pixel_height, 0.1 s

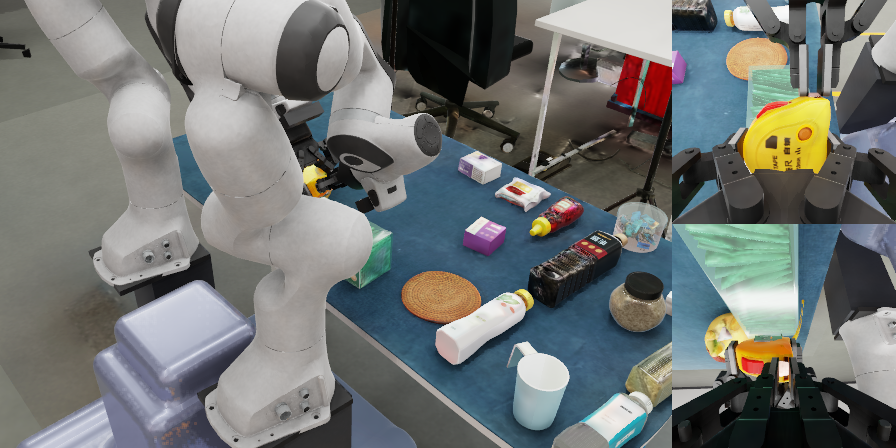R -24 723 1161, -51 64 58, -76 -3 -65, 10. L -36 764 1210, 47 71 -53, -76 1 -65, 63. Camera 917, 0 58 82, 100 1 0

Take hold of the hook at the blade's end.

R327184196500501500520 L320188153501500501460
